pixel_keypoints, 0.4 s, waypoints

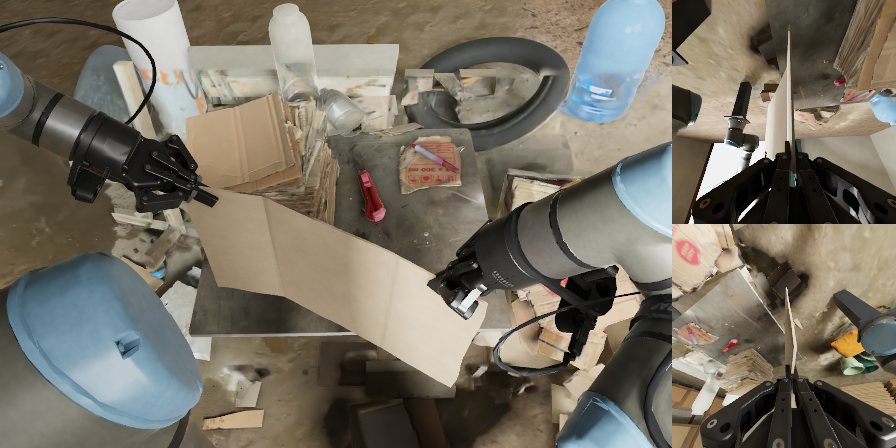R 128 73 637, -40 34 85, -49 71 -51, 4. L -178 -38 731, 83 43 36, 15 -79 59, 4. Camera 864, -10 -63 -77

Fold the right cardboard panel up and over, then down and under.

R677521518609565506607585509 L292392511373459493367474498
